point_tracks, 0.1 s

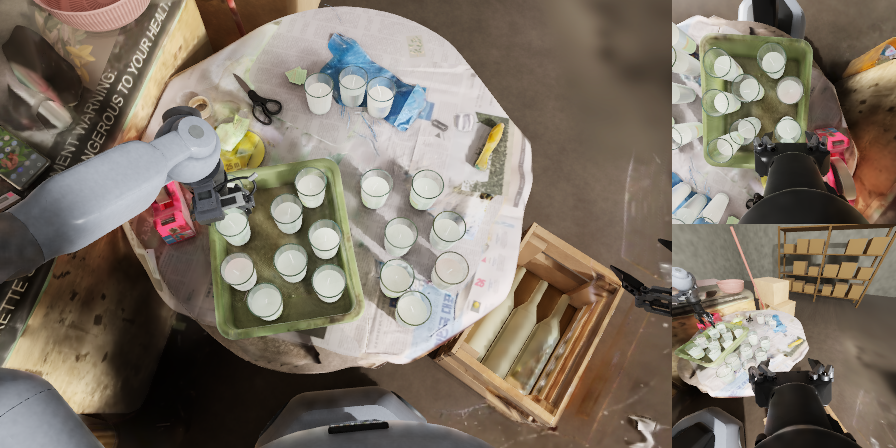R 460 47 749, -35 -49 80, 89 -44 12, 90. L -218 -10 998, 0 35 94, -97 23 -9, 77. Camera 1038, 0 -35 -94
0: (712.9, 302.8, 0.653)
1: (607.5, 270.7, 0.742)
2: (666.2, 238.6, 0.755)
10: (215.4, 195.3, 0.885)
11: (205.0, 224.6, 0.993)
12: (252.1, 213.7, 1.002)

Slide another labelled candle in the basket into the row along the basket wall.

10: (218.1, 217.5, 0.867)
11: (206.2, 248.2, 0.973)
12: (256.2, 231.3, 0.986)
